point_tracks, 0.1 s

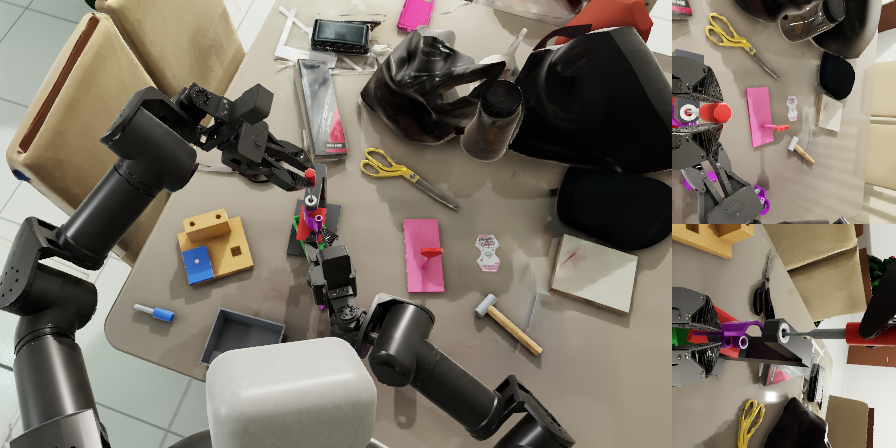R -34 20 1139, -21 -63 75, 97 -20 11, 10. L -48 -83 1027, 75 37 55, -14 90 -42, 19. Camera 1164, 1 -42 -91
0: (331.2, 275.8, 1.049)
1: (311.4, 235.6, 1.137)
2: (326.3, 232.5, 1.141)
10: (254.1, 148.1, 0.960)
11: (307.5, 187.3, 1.019)
12: (310.9, 168.6, 1.035)

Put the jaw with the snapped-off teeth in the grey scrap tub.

0: (334.3, 281.6, 1.040)
1: (316.6, 239.9, 1.129)
2: (326.5, 237.9, 1.131)
10: (254.0, 148.2, 0.961)
11: (308.3, 182.7, 1.023)
12: (310.0, 173.1, 1.031)
